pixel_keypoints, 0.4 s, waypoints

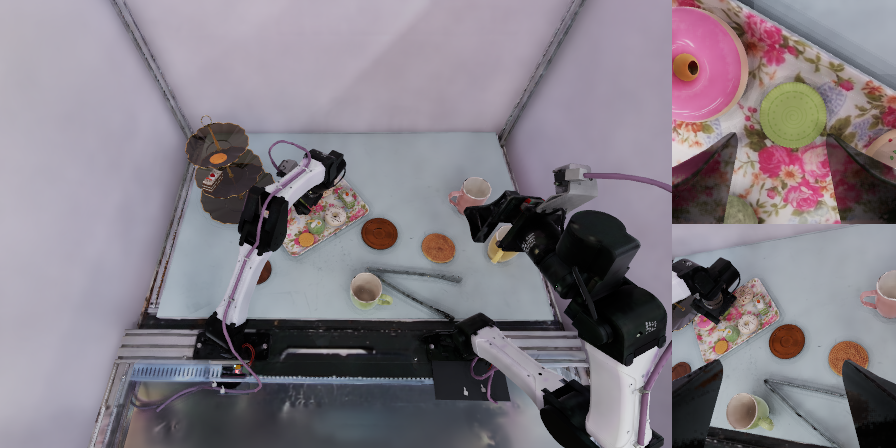R 281 -22 613, -19 -68 71, 95 5 30, 84. L -107 -67 1119, -54 18 82, 47 -75 47, 62. Camera 951, -2 -51 -86

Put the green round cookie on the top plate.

R695557500 L483453506473452508458481506
